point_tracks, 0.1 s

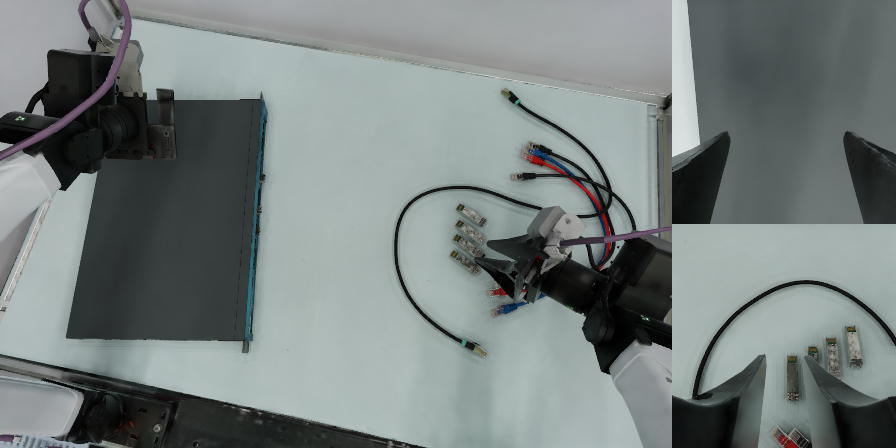R 228 43 642, -72 -45 53, 63 -74 23, 30. L -312 -137 691, -8 -36 93, 99 4 10, 88. Camera 752, -1 -30 -95
0: (569.8, 296.5, 0.579)
1: (479.5, 265.8, 0.636)
2: (497.9, 240.5, 0.648)
10: (111.6, 154.3, 0.580)
11: (176.5, 140.4, 0.697)
12: (106.6, 136.6, 0.686)

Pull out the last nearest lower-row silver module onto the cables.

0: (567.5, 296.9, 0.577)
1: (477.3, 266.2, 0.635)
2: (495.7, 241.3, 0.648)
10: (111.6, 154.2, 0.580)
11: (176.5, 140.4, 0.697)
12: (106.6, 136.6, 0.686)
